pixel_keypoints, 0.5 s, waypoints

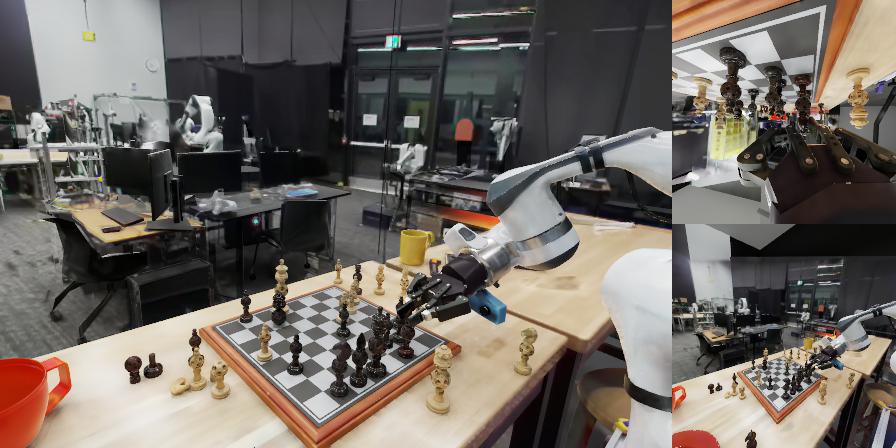R 132 166 661, -83 49 -28, 44 24 -86, 26. Camera 418, 5 -97 -25

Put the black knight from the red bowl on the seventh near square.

R621518432559568449583590418
